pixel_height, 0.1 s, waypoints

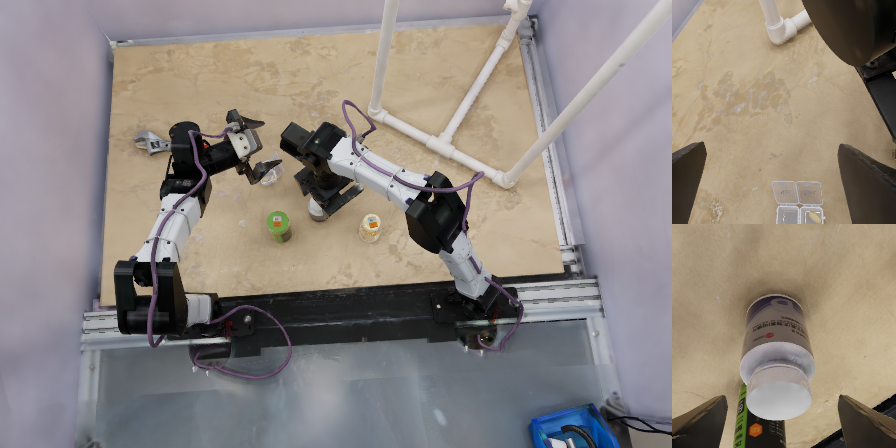R -46 1123 369, 4 100 -2, 64 -4 -77, 70. L -151 1023 471, 85 23 48, 43 23 -87, 86. Camera 1215, -1 96 27, 100 1 0

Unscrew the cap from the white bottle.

R318202090502500503499 L268143192499500500501
